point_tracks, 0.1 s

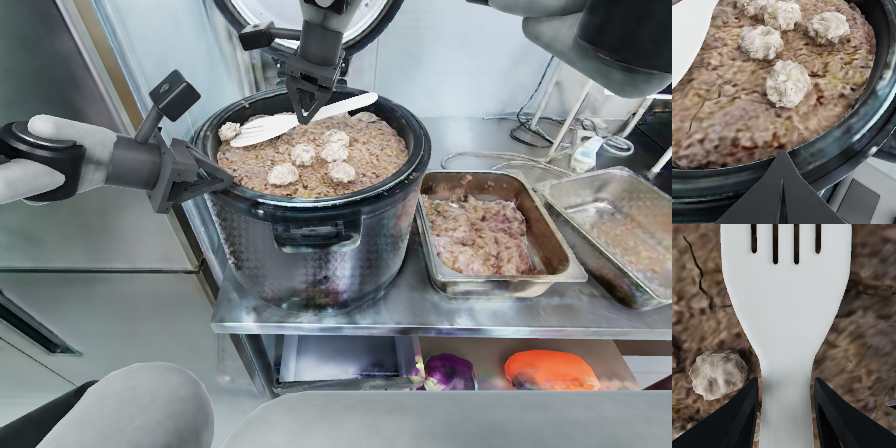R -47 -181 537, -24 63 74, 18 -72 67, 35. L -150 -60 447, 68 7 73, 56 60 -57, 0. Base. Camera 571, 0 -70 -71
0: (322.5, 33.8, 0.448)
1: (302.6, 120.5, 0.518)
2: (310.7, 103.8, 0.555)
10: (122.2, 161.5, 0.359)
11: (227.4, 183.6, 0.441)
12: (222.0, 175.8, 0.453)
base: (0.000, 0.000, 0.000)

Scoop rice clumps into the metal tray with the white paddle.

0: (320.0, 33.4, 0.448)
1: (301.4, 118.2, 0.523)
2: (307.9, 105.3, 0.551)
10: (123.9, 164.5, 0.362)
11: (227.9, 186.8, 0.444)
12: (222.5, 179.2, 0.456)
